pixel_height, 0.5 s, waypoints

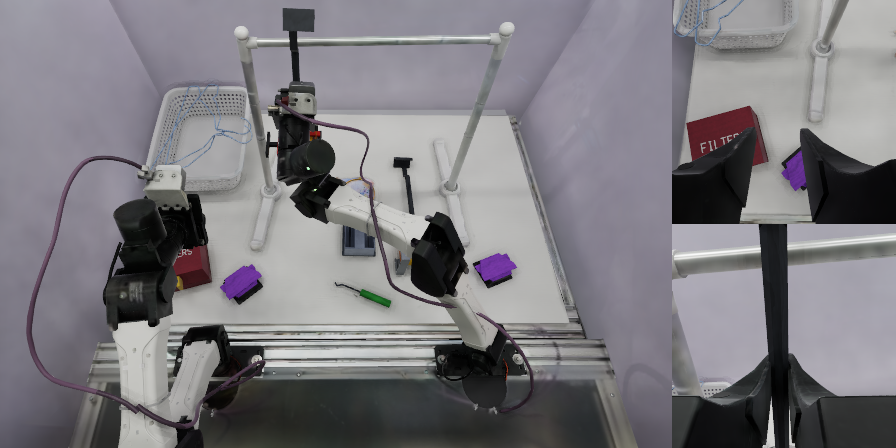R -75 527 611, 2 -40 91, 100 5 0, 13. L -284 662 395, -2 43 90, 100 0 2, 39. Camera 956, 0 87 50, 100 0 0

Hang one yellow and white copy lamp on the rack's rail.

R295088394496501494487 L191217294500500500501
